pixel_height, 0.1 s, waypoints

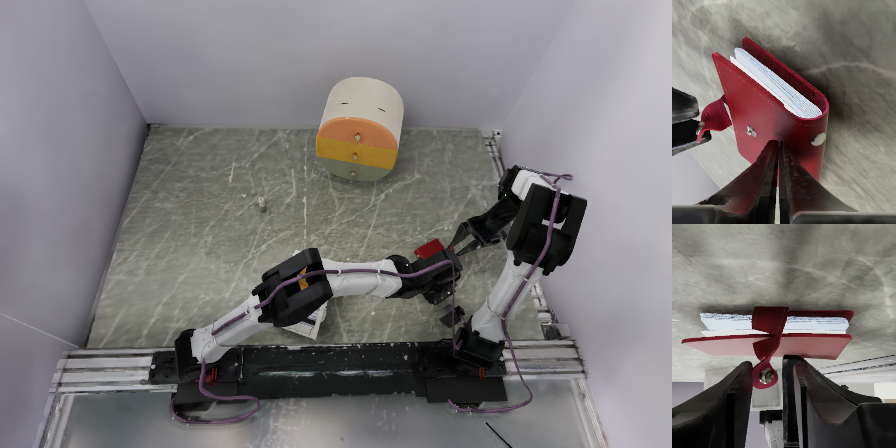R 362 895 466, -40 89 -21, 46 0 -89, 27. L 302 907 412, 61 72 32, -64 69 -33, 0. Camera 938, 4 86 51, 100 -4 0

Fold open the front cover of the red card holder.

R456250041499500503496 L435270025499499503500
